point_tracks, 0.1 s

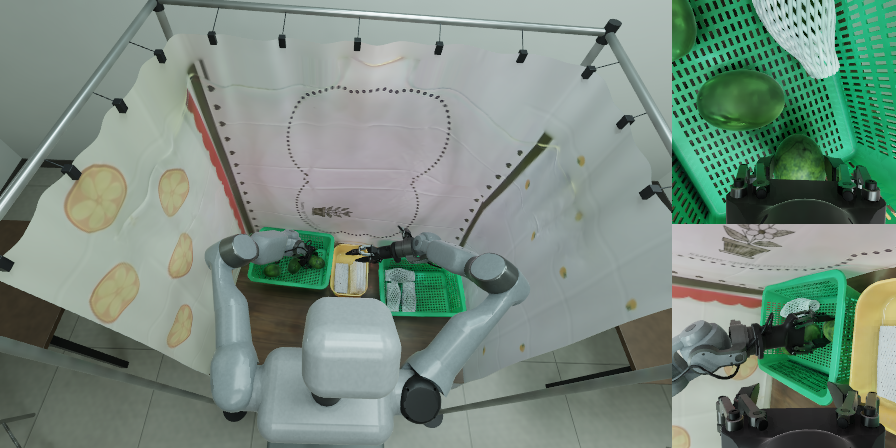R 63 130 1341, -86 17 48, 51 40 76, 79. L -100 170 1568, 25 35 90, 43 -88 22, 55. Camera 1468, 2 -52 -85
0: (380.4, 253.1, 1.283)
1: (346.0, 253.0, 1.303)
2: (357.9, 261.2, 1.379)
10: (305.3, 254.1, 1.460)
11: (317.7, 253.9, 1.577)
12: (310.4, 268.8, 1.560)

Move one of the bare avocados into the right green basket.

0: (376.1, 254.2, 1.291)
1: (342.0, 256.5, 1.309)
2: (354.5, 261.7, 1.389)
10: (304.7, 250.5, 1.431)
11: (317.1, 250.8, 1.547)
12: (310.1, 265.1, 1.531)
